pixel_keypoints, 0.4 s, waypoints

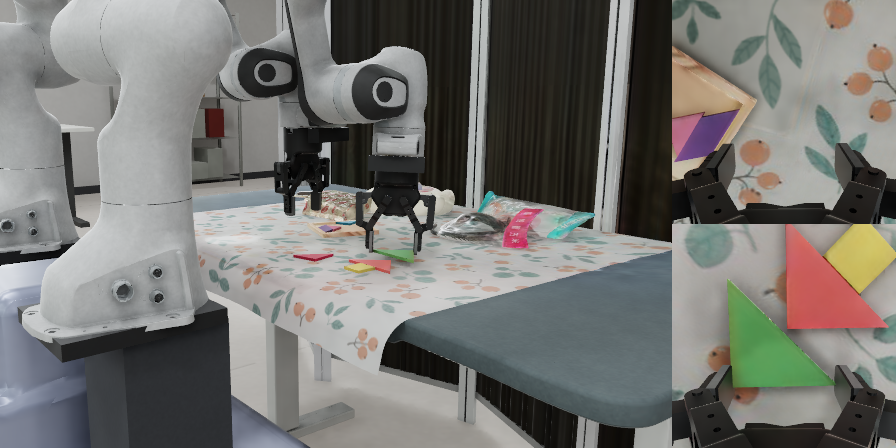R 99 39 1166, -4 99 11, -99 -5 11, 67. L -64 -33 1321, 0 98 19, -62 15 -77, 68. Camera 280, 0 -98 -19

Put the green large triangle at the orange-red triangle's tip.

R559436500578541500534537499 L467383500451479498483471502
